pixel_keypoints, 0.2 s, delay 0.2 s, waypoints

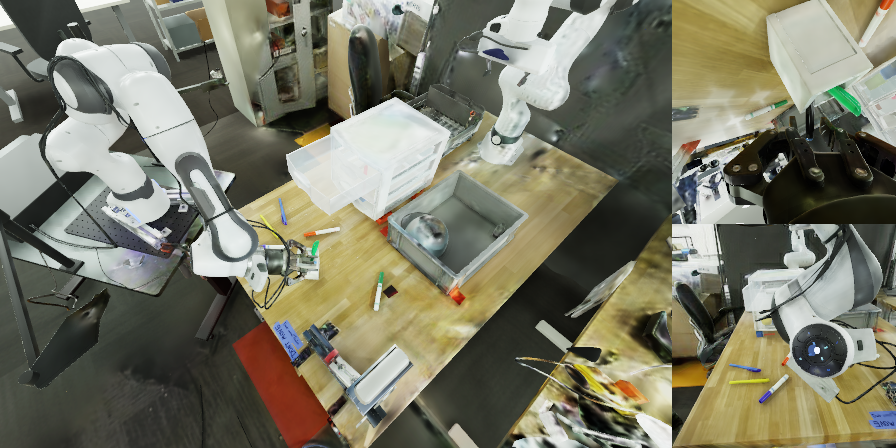R -70 123 911, 83 11 54, 3 -99 15, 32. Camera 924, 0 -59 -81

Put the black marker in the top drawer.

R442556500477563502478553497
